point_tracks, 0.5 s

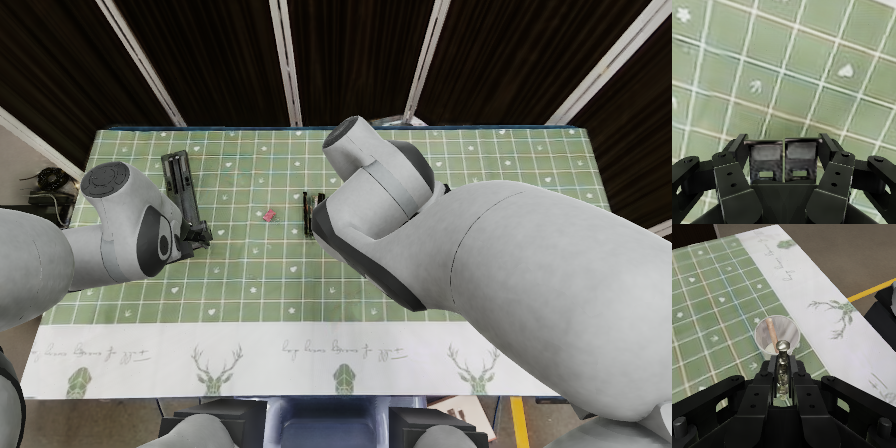R 198 58 710, 59 59 55, -48 81 -35, 9. L -336 55 829, 0 37 93, -95 29 -11, 60. Camera 860, 0 -37 -93
0: (407.4, 217.0, 0.643)
1: (439.4, 247.7, 0.715)
2: (433.8, 259.9, 0.705)
10: (167.1, 229.2, 0.718)
11: (172.3, 252.9, 0.825)
12: (207.1, 242.6, 0.834)

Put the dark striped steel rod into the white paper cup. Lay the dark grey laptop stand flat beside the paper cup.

0: (418.2, 215.8, 0.636)
1: (451.7, 248.9, 0.701)
2: (447.5, 257.5, 0.695)
10: (167.1, 229.1, 0.718)
11: (181.0, 250.3, 0.827)
12: (198.5, 245.2, 0.832)
